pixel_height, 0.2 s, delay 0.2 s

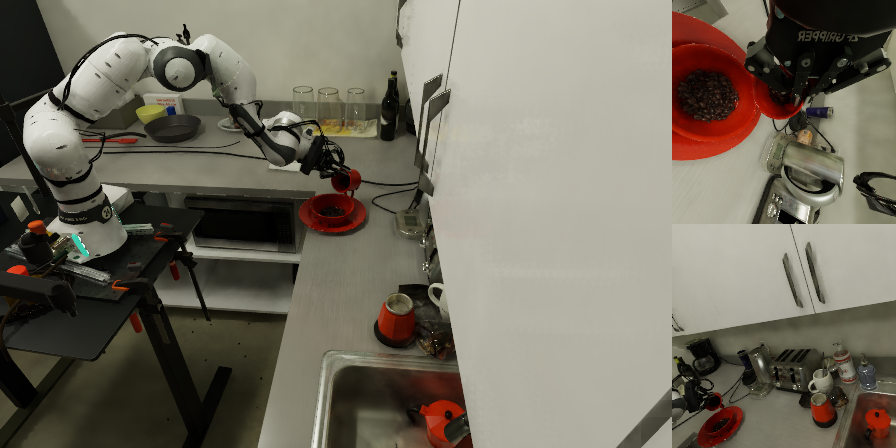R 39 710 1280, 87 49 5, 46 -83 31, 9. Camera 891, 0 60 80, 100 0 0

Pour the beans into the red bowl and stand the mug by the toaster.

R342177173541521461491
